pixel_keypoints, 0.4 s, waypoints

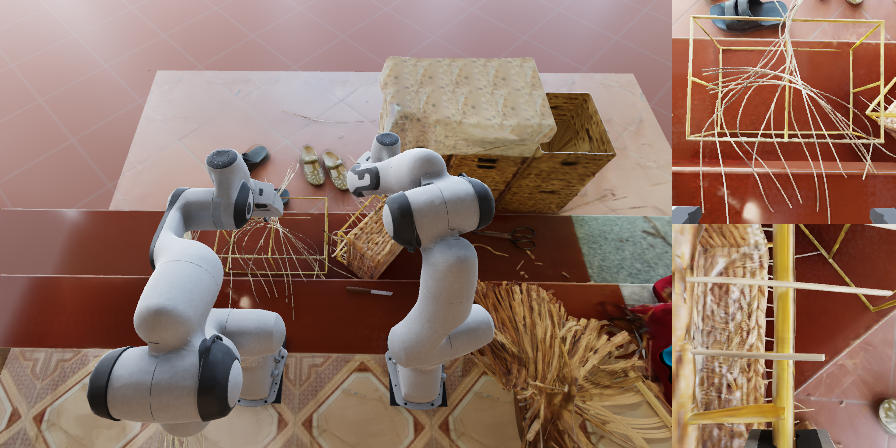R 153 -119 1343, 0 47 88, -76 -57 31, 7. L -246 -16 1071, 2 46 89, 100 -1 -2, 78. Camera 1385, -1 -47 -88

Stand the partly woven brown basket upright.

R558424487555455489553450488
